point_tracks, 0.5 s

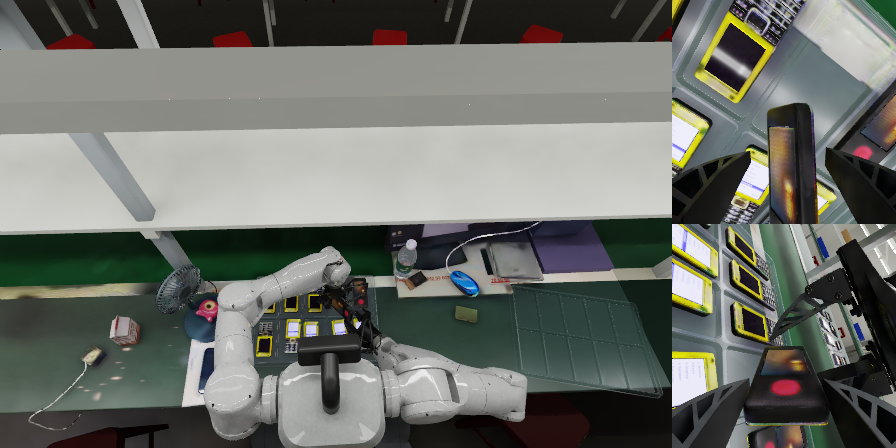R 49 328 1331, -60 -41 69, 18 -90 -39, 55. L 4 289 1375, 5 62 78, 79 -50 35, 68. Camera 1391, 1 -56 -83
0: (371.5, 335.5, 1.248)
1: (347.5, 323.1, 1.345)
2: (351.5, 306.3, 1.316)
10: (335.5, 285.9, 1.281)
11: (346.3, 294.9, 1.390)
12: (327.5, 308.5, 1.359)

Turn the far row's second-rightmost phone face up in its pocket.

0: (371.6, 335.7, 1.248)
1: (354.6, 316.3, 1.353)
2: (344.2, 313.8, 1.307)
10: (336.0, 286.6, 1.283)
11: (346.6, 295.7, 1.393)
12: (327.8, 309.5, 1.360)
